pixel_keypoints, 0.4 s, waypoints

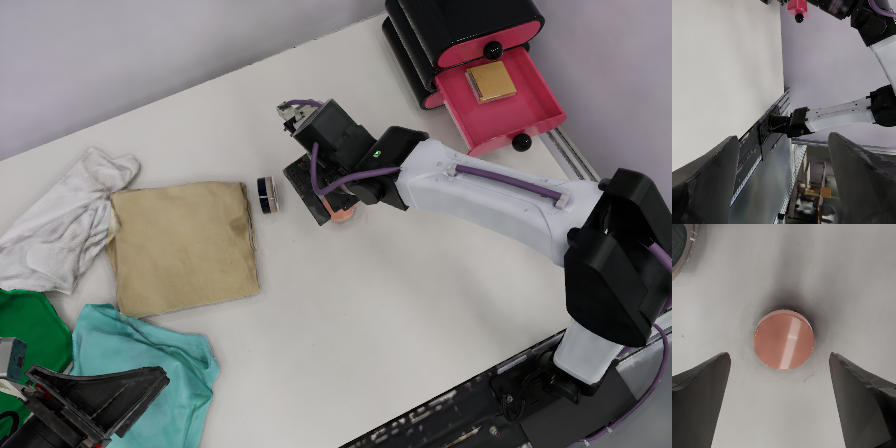R -1 -51 741, -30 -8 95, 78 -59 20, 75. L -208 174 508, 56 -66 49, 27 -41 -87, 63. Camera 751, 0 -32 -95

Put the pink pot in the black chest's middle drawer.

R525472567480492558520447556 L226868500314722496320735504
